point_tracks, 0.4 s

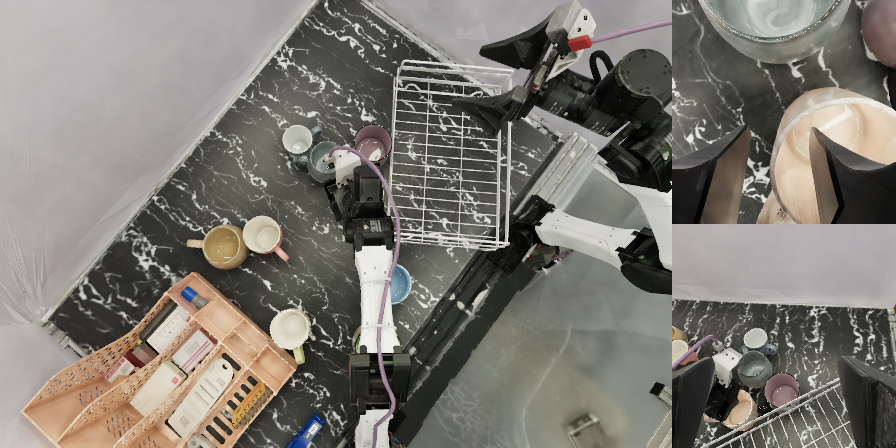R 203 -218 635, -87 -46 17, 49 -85 20, 91. L 23 -63 1006, -29 -44 85, 90 -42 9, 40. Camera 1057, 0 -13 -99
0: (554.6, 108.3, 0.615)
1: (459.1, 104.1, 0.624)
2: (491.9, 44.3, 0.646)
10: (364.2, 218.9, 0.904)
11: (357.7, 191.0, 1.009)
12: (334.1, 201.9, 1.003)

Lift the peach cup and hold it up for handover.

10: (363.8, 218.7, 0.908)
11: (357.2, 191.3, 1.013)
12: (333.8, 202.3, 1.007)
